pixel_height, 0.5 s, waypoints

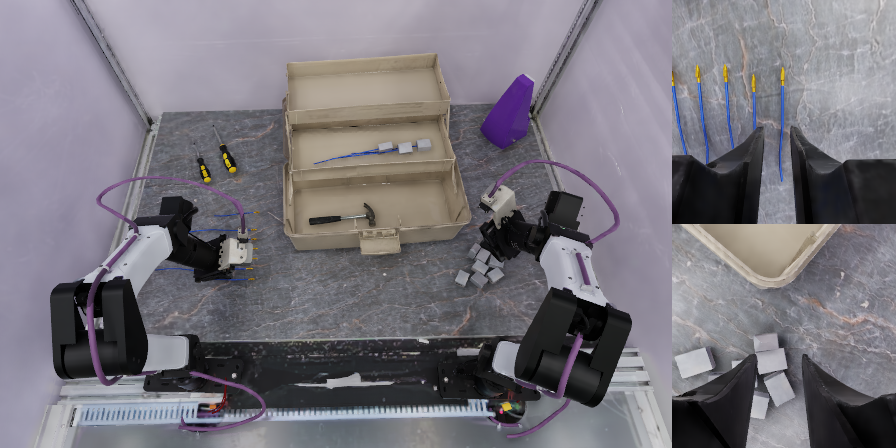R 322 847 453, -44 66 60, 71 -15 69, 36. L -261 885 393, 58 81 10, 3 10 -99, 18. Camera 943, -2 86 50, 100 2 0

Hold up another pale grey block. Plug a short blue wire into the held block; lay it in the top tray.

R482238084500487508501 L230271058500500500499
